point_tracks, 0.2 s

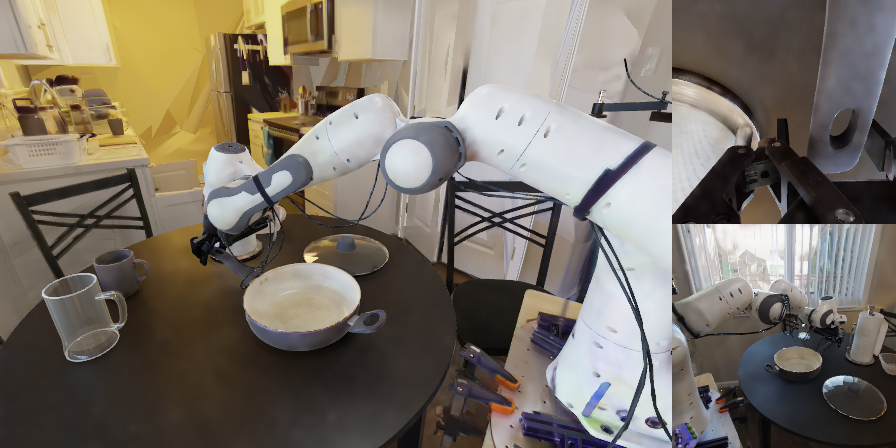R -341 91 931, -31 76 57, -55 35 -76, 57. Camera 527, -1 -91 -41
0: (217.8, 224.1, 0.862)
1: (224.1, 251.2, 0.960)
2: (201.0, 263.0, 0.901)

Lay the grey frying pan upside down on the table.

0: (218.3, 224.1, 0.863)
1: (224.5, 251.2, 0.961)
2: (201.3, 263.0, 0.901)
